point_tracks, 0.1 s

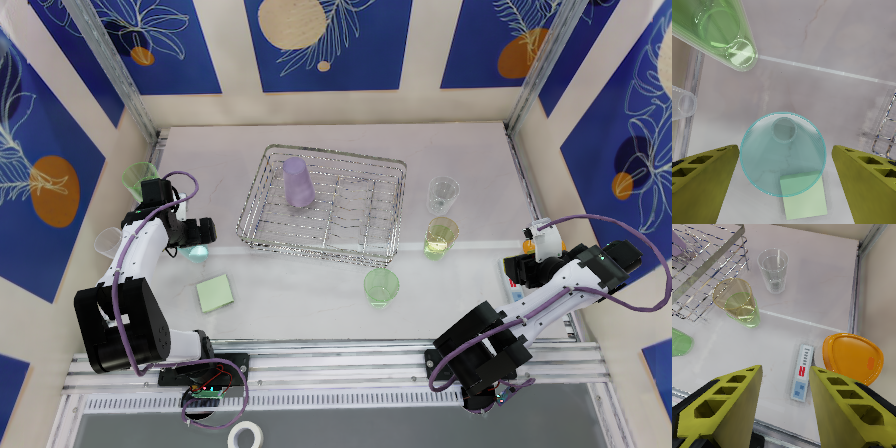R 401 75 855, -17 -19 97, 96 -25 12, 45. L -370 35 983, -7 15 99, 98 -19 10, 92. Camera 950, -1 -52 -85
0: (560.3, 275.5, 0.739)
1: (506.7, 262.2, 0.851)
2: (533.7, 254.4, 0.859)
10: (171.9, 232.0, 0.865)
11: (210.6, 233.6, 0.989)
12: (165.3, 242.5, 0.977)

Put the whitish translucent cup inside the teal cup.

0: (534.8, 275.0, 0.724)
1: (487.2, 268.2, 0.840)
2: (510.9, 261.3, 0.846)
10: (164.7, 226.2, 0.834)
11: (205.3, 228.9, 0.959)
12: (157.9, 238.8, 0.946)
